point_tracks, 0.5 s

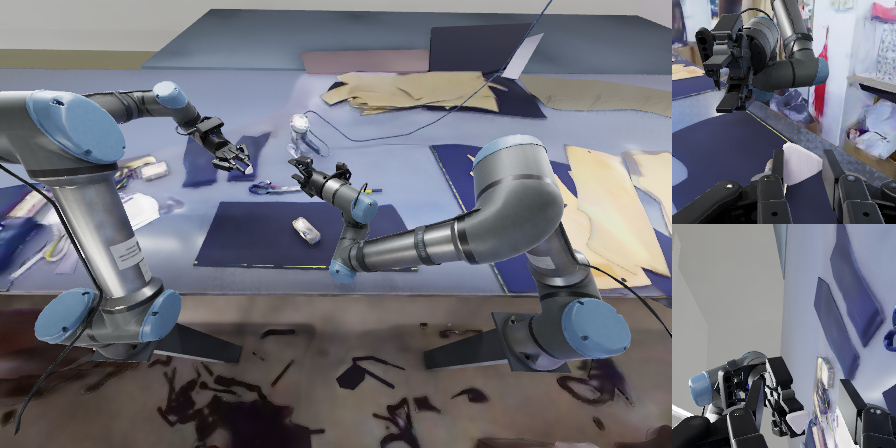R -142 -184 752, -73 -48 49, 4 68 73, 52. L -307 -190 768, 77 61 -18, -61 63 -47, 28. Camera 770, 1 -57 -82
0: (318.3, 183.0, 0.693)
1: (291.5, 159.3, 0.726)
2: (295.5, 177.9, 0.779)
10: (222.2, 149.1, 0.790)
11: (240.3, 172.1, 0.756)
12: (251.6, 164.8, 0.779)

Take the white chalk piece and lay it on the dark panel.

0: (310.8, 186.2, 0.692)
1: (281.9, 160.3, 0.706)
2: (286.0, 177.5, 0.765)
10: (246.6, 146.7, 0.801)
11: (266.8, 162.7, 0.754)
12: (271.4, 159.7, 0.763)
